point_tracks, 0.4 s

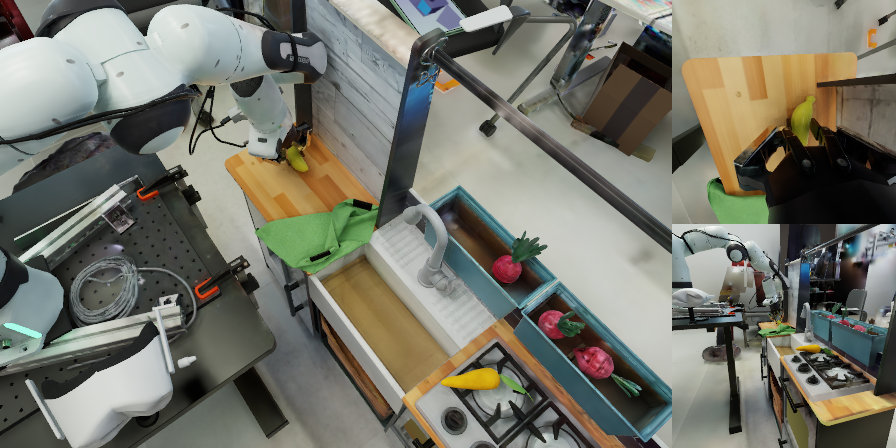R -106 -172 1189, 17 30 94, 83 -55 2, 35. Camera 970, -1 -50 -87
0: (280.6, 133.7, 1.077)
1: (285.0, 162.2, 1.189)
2: (303.2, 150.3, 1.190)

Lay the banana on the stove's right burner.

0: (282.2, 134.7, 1.080)
1: (292.2, 160.5, 1.191)
2: (298.9, 156.1, 1.192)
